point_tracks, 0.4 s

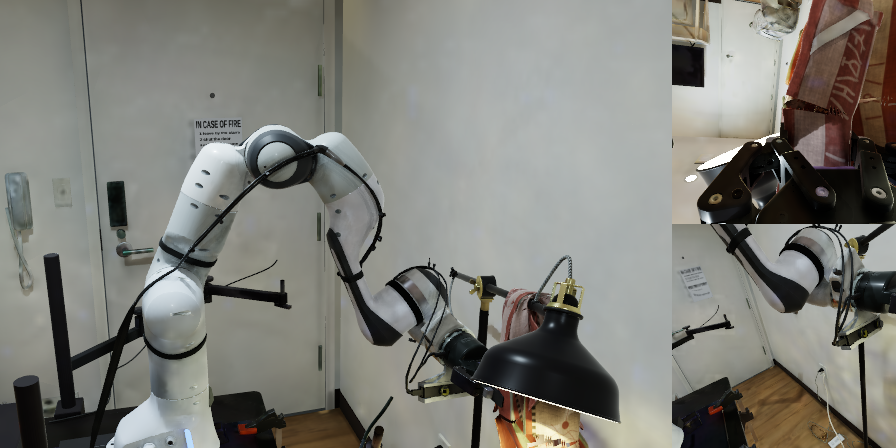R 307 299 1136, 43 34 -84, 89 -2 45, 55. Camera 850, 0 -96 -26
0: (472.4, 361.9, 1.236)
1: (497.2, 400.8, 1.119)
2: (531.1, 394.6, 1.152)

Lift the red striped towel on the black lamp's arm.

0: (472.3, 361.8, 1.236)
1: (504.8, 399.3, 1.127)
2: (523.4, 395.9, 1.145)
